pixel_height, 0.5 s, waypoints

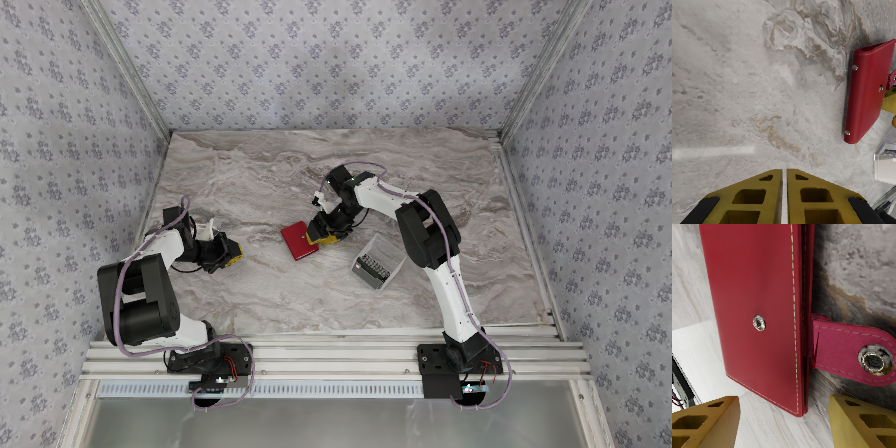R -51 928 480, -62 72 -32, 64 70 32, 45. L -258 903 425, 61 74 27, 68 -67 30, 0. Camera 955, 0 87 50, 100 0 0

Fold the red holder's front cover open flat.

R315241030501500501499 L240255051500500500500
